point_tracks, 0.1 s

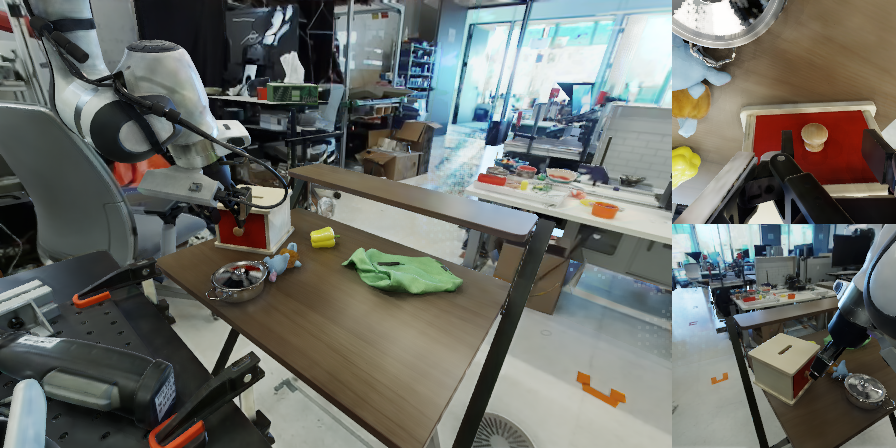R -227 -7 693, 5 68 73, -97 -14 21, 54. Camera 378, 4 -91 -41
0: (210.0, 176.2, 0.606)
1: (244.9, 223.5, 0.685)
2: (213.2, 218.5, 0.701)

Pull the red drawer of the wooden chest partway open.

0: (218.3, 186.0, 0.629)
1: (251.5, 229.9, 0.710)
2: (220.2, 225.5, 0.724)
